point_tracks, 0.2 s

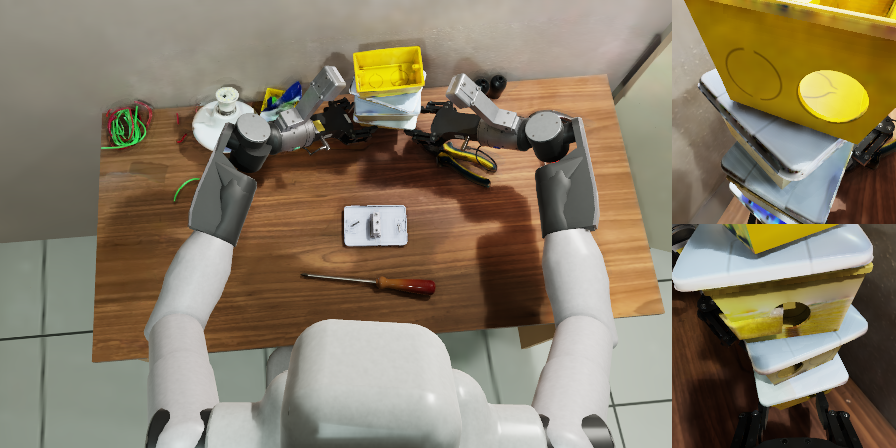R 158 -200 1191, -78 -20 59, 42 -87 27, 44. L 51 -208 1196, 76 -26 60, 50 83 -26, 55. Camera 1146, -1 -30 -95
0: (473.5, 127.6, 1.120)
1: (410.7, 134.9, 1.182)
2: (423.3, 107.7, 1.199)
10: (314.1, 128.0, 1.124)
11: (371.7, 132.8, 1.186)
12: (352.2, 102.7, 1.206)

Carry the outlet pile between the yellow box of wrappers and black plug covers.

0: (471.5, 127.2, 1.135)
1: (409.4, 134.5, 1.196)
2: (421.0, 108.3, 1.212)
10: (320.9, 128.0, 1.137)
11: (377.9, 133.0, 1.198)
12: (359.5, 103.7, 1.217)
